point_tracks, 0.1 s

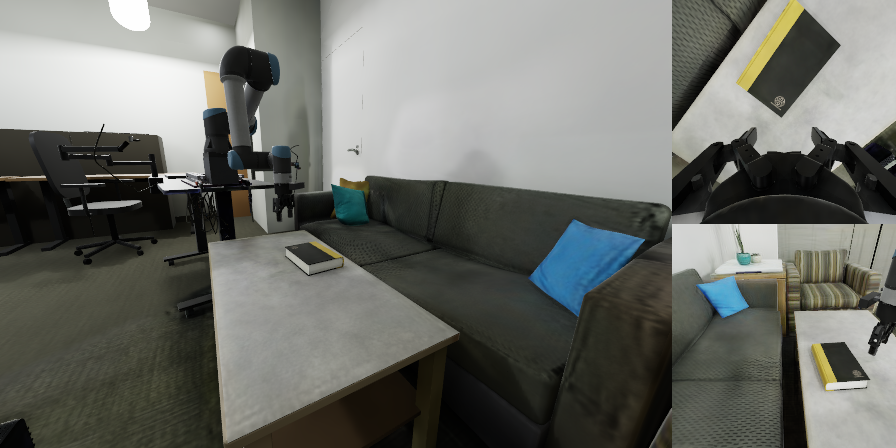R -223 -25 1081, 0 97 24, -32 23 -92, 85. Camera 422, 0 -97 -24
0: (283.6, 190.8, 1.052)
1: (291.0, 215.9, 1.129)
2: (278.7, 220.9, 1.032)

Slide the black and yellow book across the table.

0: (284.4, 198.7, 1.081)
1: (290.8, 222.5, 1.160)
2: (280.3, 228.1, 1.062)
